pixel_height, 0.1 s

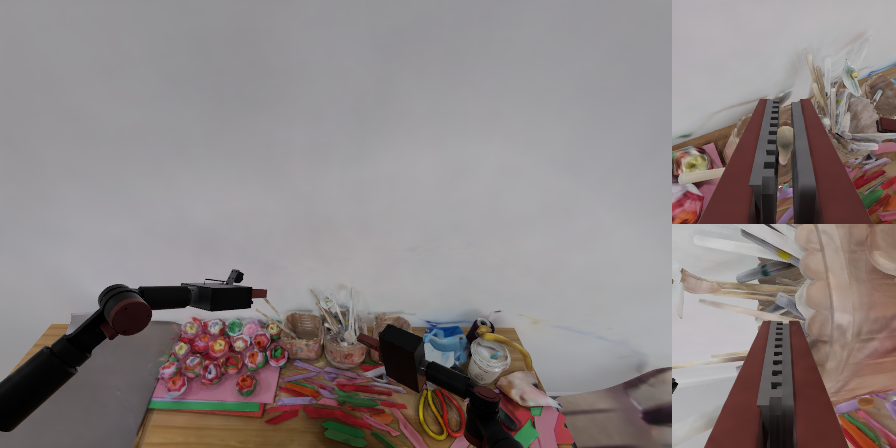R 58 720 463, -76 24 60, 19 97 -15, 0. L -189 592 504, 65 56 52, 76 -43 -49, 4. Base. Camera 829, -1 61 79, 100 1 0

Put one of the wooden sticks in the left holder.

R363340106499501499500 L263296209490503499496 B500500500
